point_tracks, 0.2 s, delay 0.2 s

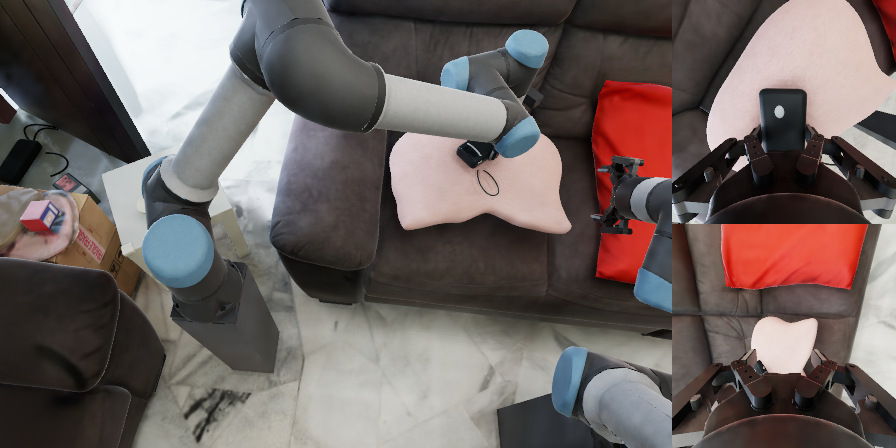R 534 -62 851, 6 -14 99, -6 99 15, 85. L 362 -193 1043, 1 49 87, 59 70 -39, 62. Camera 1492, -1 -48 -88
0: (639.6, 198.5, 0.732)
1: (604.6, 167.4, 0.843)
2: (596.6, 219.2, 0.858)
10: (498.2, 111.3, 0.938)
11: (494.5, 156.8, 1.027)
12: (470.2, 135.9, 1.059)

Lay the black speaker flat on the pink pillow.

0: (639.6, 198.5, 0.732)
1: (604.7, 167.4, 0.843)
2: (596.6, 219.2, 0.859)
10: (499.1, 114.1, 0.946)
11: (498.8, 162.1, 1.030)
12: (468.0, 135.5, 1.071)
